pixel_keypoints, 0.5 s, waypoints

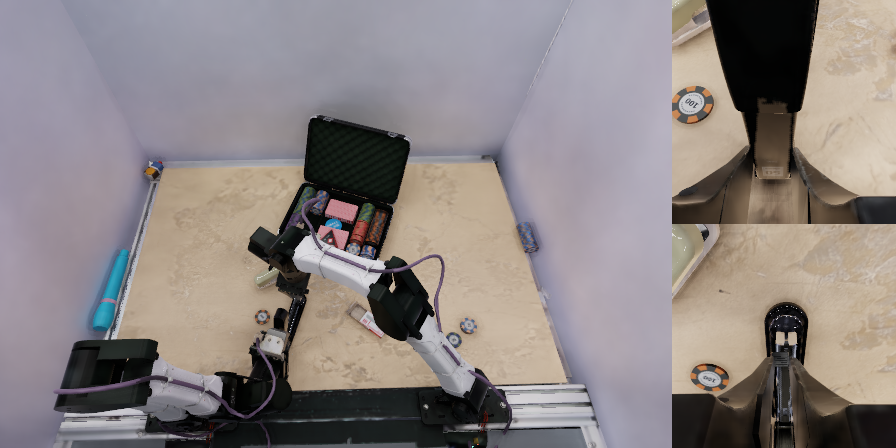R -102 177 1016, 4 35 93, 97 22 -13, 11. L -130 287 964, 25 -60 76, 96 22 -14, 24. Camera 1000, 1 -55 -83

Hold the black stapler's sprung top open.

R454584510457598508466602509 L426744502449679505442676501
